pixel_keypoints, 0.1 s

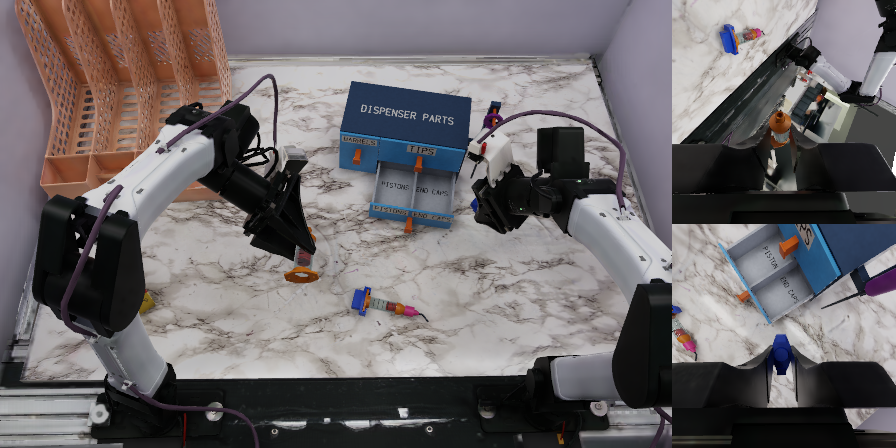R 257 -25 958, -49 -7 87, 66 -68 32, 27. L -49 32 811, 81 53 27, 55 -50 -67, 28. Camera 917, 1 -50 -87

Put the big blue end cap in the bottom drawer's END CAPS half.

R679463521626458526634447515 L397467500470528512464537489
